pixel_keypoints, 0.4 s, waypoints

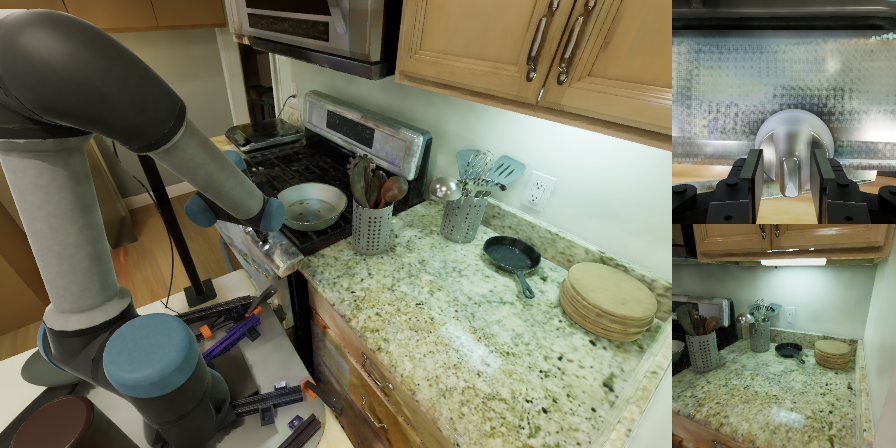R -234 38 970, 11 66 74, 60 55 -58, 25. Camera 664, 0 -80 -59

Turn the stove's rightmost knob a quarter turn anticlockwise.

R414482506424517502428526507
